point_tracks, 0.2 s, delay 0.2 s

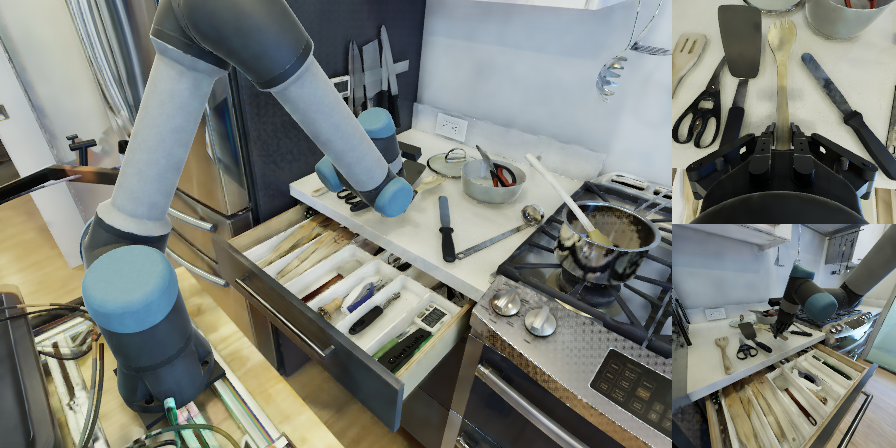R 164 -51 1058, 29 56 78, 75 37 -55, 22. Camera 618, -2 -82 -58
0: (389.5, 175.0, 0.965)
1: (391.4, 202.1, 1.070)
2: (404.7, 207.5, 1.047)

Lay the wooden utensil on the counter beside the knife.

0: (388.4, 181.8, 0.975)
1: (388.0, 207.0, 1.084)
2: (406.1, 214.5, 1.052)
